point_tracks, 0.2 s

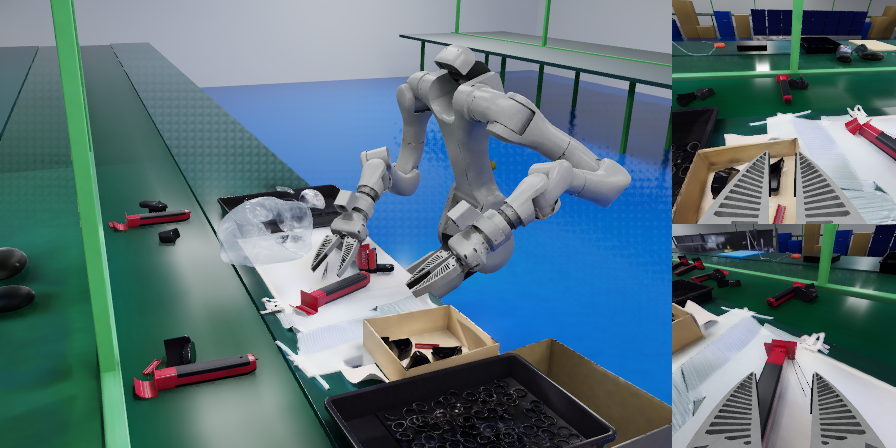R -23 119 1807, -42 77 -48, -84 -13 53, 71. L 175 138 1507, -80 60 2, -23 -34 91, 31. Camera 803, 0 -94 -34
0: (346.2, 233.5, 1.864)
1: (341.9, 272.0, 1.783)
2: (313.1, 266.1, 1.831)
10: (459.6, 254.0, 1.504)
11: (411.9, 281.9, 1.530)
12: (419.8, 291.9, 1.483)

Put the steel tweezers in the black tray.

0: (342.1, 226.3, 1.901)
1: (342.9, 264.0, 1.820)
2: (311.8, 259.3, 1.859)
10: (459.7, 254.1, 1.504)
11: (411.8, 281.8, 1.531)
12: (419.9, 292.0, 1.482)
